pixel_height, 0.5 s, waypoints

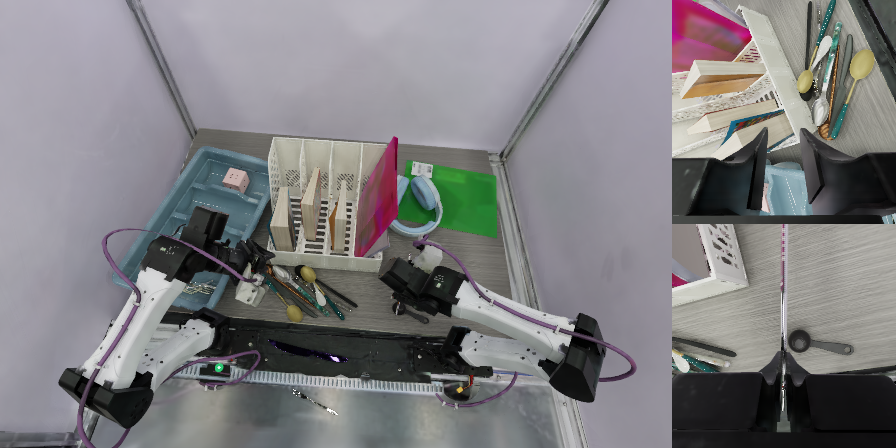R 189 864 321, 6 81 58, 94 14 -30, 3. L -149 751 342, 75 66 9, -44 60 -67, 32. Camera 978, 1 86 51, 100 -2 0

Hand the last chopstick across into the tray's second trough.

R403308140497447502497 L268263227501500500501
